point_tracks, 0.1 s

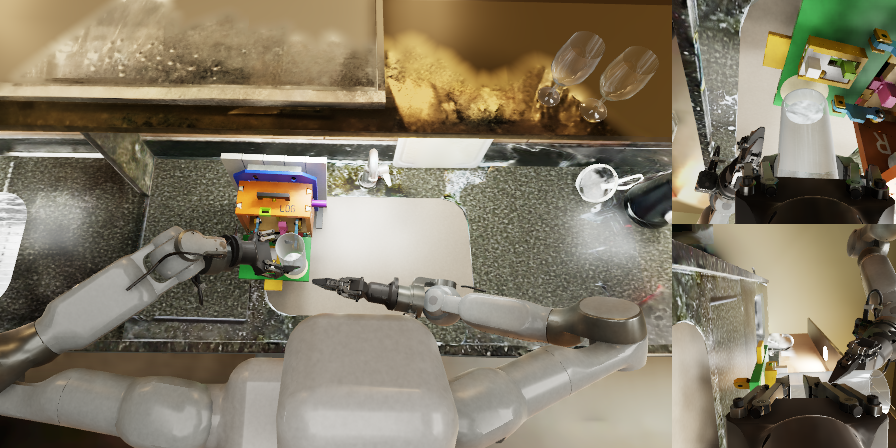R -46 138 1083, -98 -17 3, 4 -34 -94, 18. L -96 71 1049, 67 8 74, -24 -92 32, 61. Camera 1217, 1 -33 -94
0: (366.5, 291.0, 1.080)
1: (316.7, 283.7, 1.101)
2: (316.6, 280.2, 1.066)
10: (251.9, 253.1, 0.961)
11: (290.4, 238.4, 1.062)
12: (297.8, 271.5, 1.036)

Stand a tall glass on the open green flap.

0: (401.0, 277.8, 1.104)
1: (352.5, 267.0, 1.130)
2: (353.3, 263.1, 1.095)
10: (251.9, 253.1, 0.961)
11: (290.9, 240.8, 1.060)
12: (297.3, 269.0, 1.038)
